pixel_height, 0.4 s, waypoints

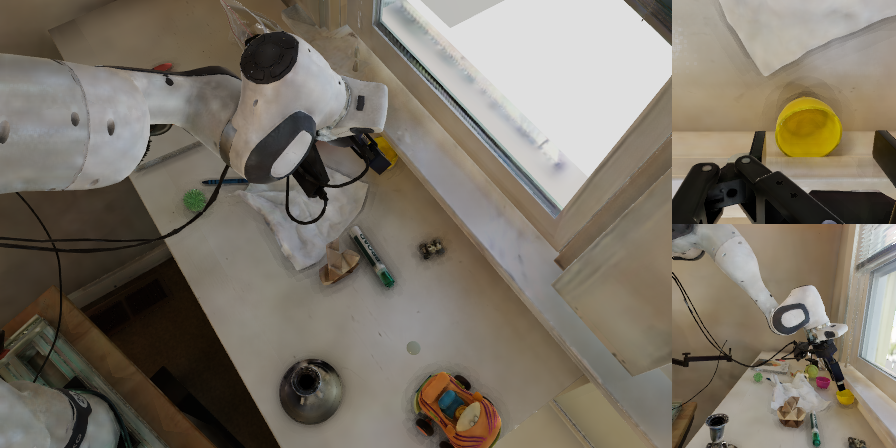R 47 745 514, 38 89 25, -56 0 83, 79. Camera 812, -1 90 44, 100 1 0

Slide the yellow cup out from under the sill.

R381155030500500500501
